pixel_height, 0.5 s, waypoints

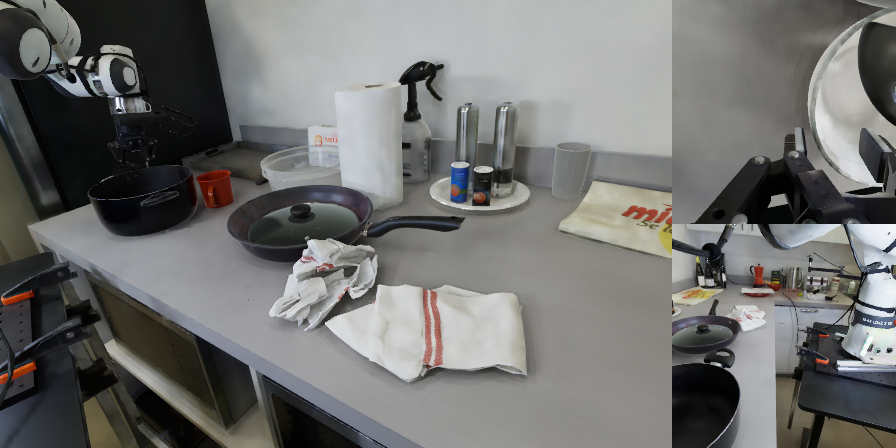R -628 323 1134, -7 99 -12, -70 -14 -70, 45. Camera 398, -4 44 90, 100 9 0

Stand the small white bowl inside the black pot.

R141176059501501499501
